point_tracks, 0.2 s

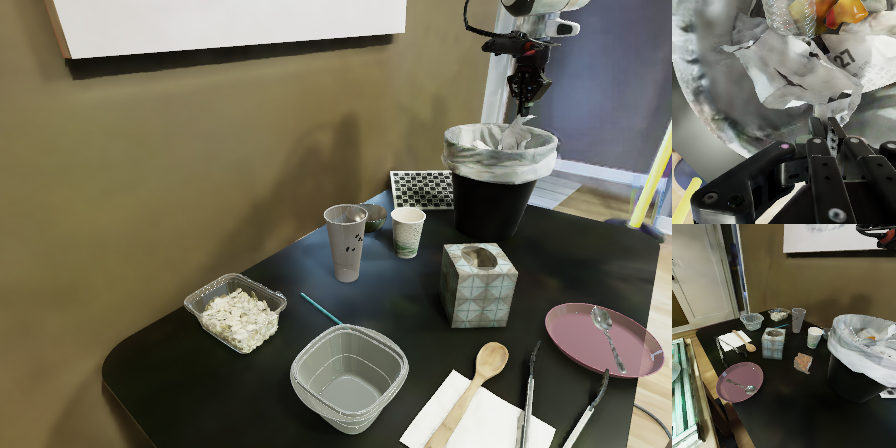R 482 -290 975, 8 88 47, -28 -44 86, 8. Camera 552, -3 -88 -47
0: (531.3, 60.7, 0.919)
1: (527.4, 112.2, 0.963)
2: (519.7, 110.2, 0.988)

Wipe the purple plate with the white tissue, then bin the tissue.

0: (527.1, 74.4, 0.939)
1: (520.6, 124.1, 0.986)
2: (515.2, 122.5, 1.003)
